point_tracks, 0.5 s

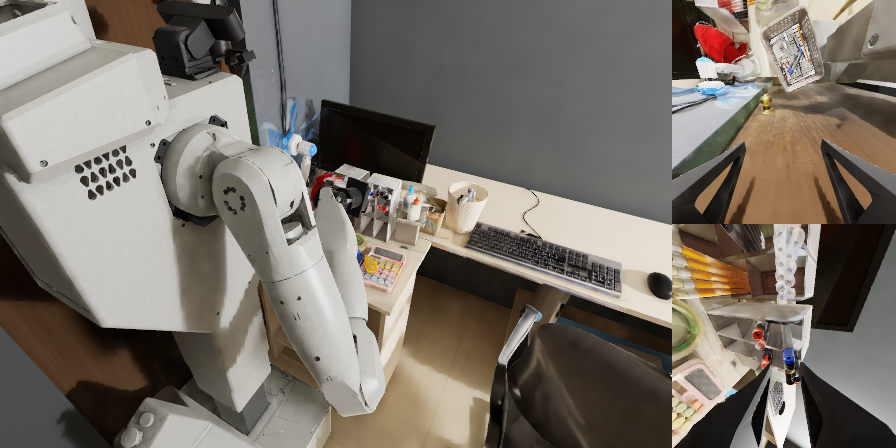R 96 -86 1125, 52 -13 84, 25 -93 -29, 33. L -305 -382 1038, 2 80 60, -49 53 -69, 89. Camera 832, 0 -78 -62
0: (348.1, 198.3, 1.024)
1: (365.3, 203.9, 1.133)
2: (370.0, 187.3, 1.118)
10: (218.0, 40.5, 0.966)
11: (213.0, 93.1, 1.000)
12: (240.2, 82.2, 1.076)

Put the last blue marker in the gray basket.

0: (351.0, 196.9, 1.039)
1: (367.6, 202.2, 1.148)
2: (372.4, 186.0, 1.132)
